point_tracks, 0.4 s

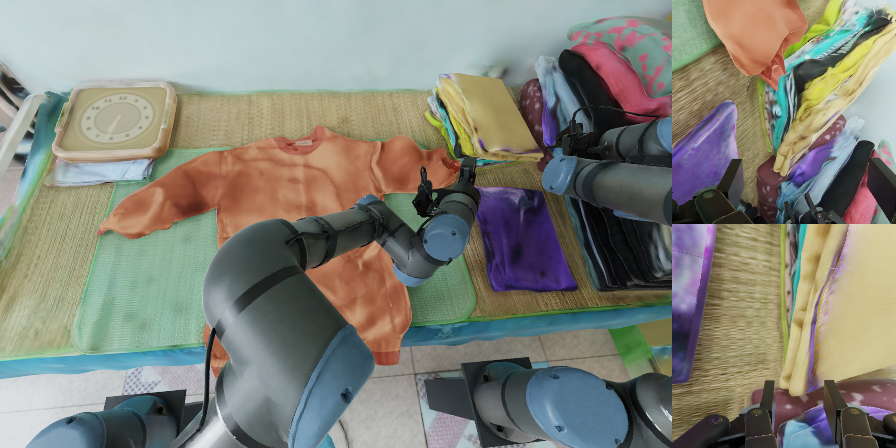R 599 -193 850, -9 -11 99, -17 -98 -13, 35. L 342 -114 782, 47 -47 75, -11 -87 -48, 83. Camera 781, 4 -45 -89
0: (591.5, 149.0, 0.732)
1: (552.6, 164.5, 0.854)
2: (551.0, 144.6, 0.847)
10: (462.6, 198.5, 0.692)
11: (472.4, 159.8, 0.757)
12: (468.2, 197.8, 0.806)

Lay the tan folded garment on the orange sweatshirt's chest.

0: (589.3, 145.2, 0.739)
1: (550.6, 160.3, 0.861)
2: (549.0, 140.6, 0.853)
10: (462.9, 198.7, 0.691)
11: (472.7, 160.0, 0.756)
12: (468.4, 197.9, 0.805)
